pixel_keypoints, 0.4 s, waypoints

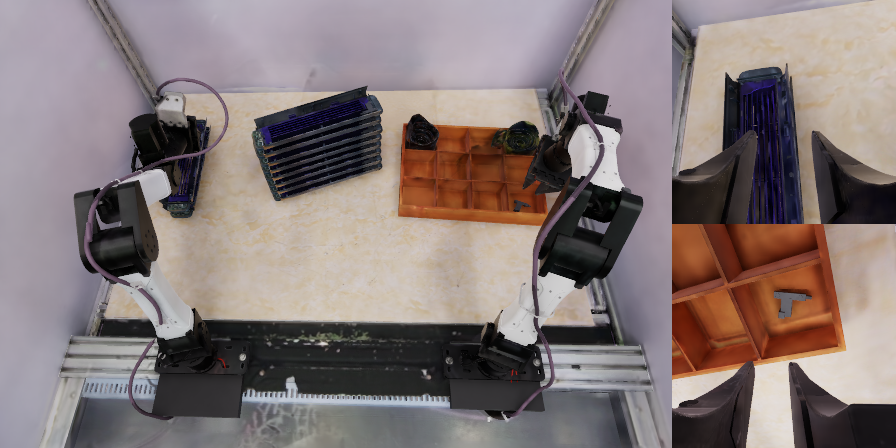R 443 -88 978, 4 15 99, 91 41 -10, 26. L -365 -227 1078, 6 -69 72, 100 10 1, 41. Camera 956, -6 -48 -88

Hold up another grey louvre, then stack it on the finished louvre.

R714426526681439523702453523 L338415513364375515337372511
